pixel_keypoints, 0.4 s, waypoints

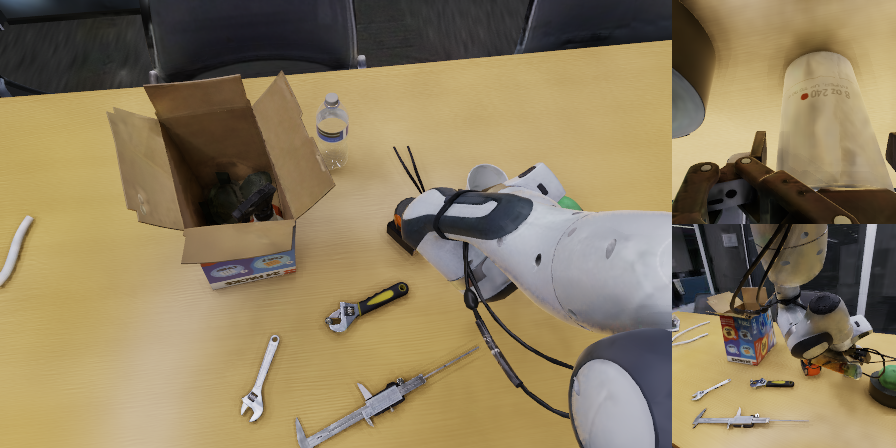R 288 -53 928, 8 -18 98, -99 -11 6, 88. Camera 866, 0 -46 -89

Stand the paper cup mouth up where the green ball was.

R659471503671463502619455502
